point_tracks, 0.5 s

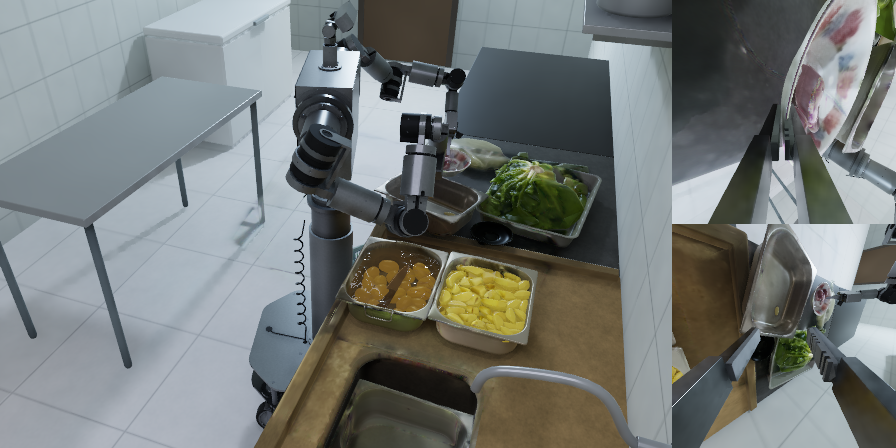R 313 -181 1813, 17 24 95, 19 -96 21, 41. L 458 -293 2416, -9 99 -10, -9 -10 -99, 3. Base. Camera 1222, 0 -83 -56
0: (437.9, 150.8, 1.698)
1: (436.5, 174.4, 1.807)
2: (439.5, 155.7, 1.820)
10: (450.1, 123.8, 2.428)
11: (448.4, 151.7, 2.405)
12: (447.8, 153.0, 2.428)
base: (0.000, 0.000, 0.000)

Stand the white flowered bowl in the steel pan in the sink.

0: (437.8, 150.8, 1.699)
1: (436.5, 174.1, 1.807)
2: (439.4, 155.9, 1.820)
10: (451.9, 107.4, 2.362)
11: (450.5, 135.9, 2.336)
12: (450.2, 137.3, 2.356)
